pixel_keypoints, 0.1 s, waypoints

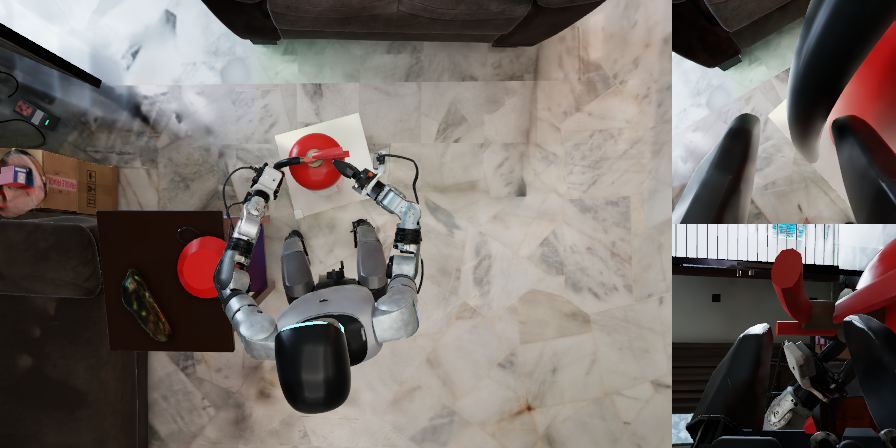R 8 -153 935, -79 -59 15, 24 -8 97, 39. L -181 -155 1068, 20 -75 63, 86 44 25, 40. Camera 1800, -3 3 -100

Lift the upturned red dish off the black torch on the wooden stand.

R550463510508421512516422517 L421483502440442503425431500
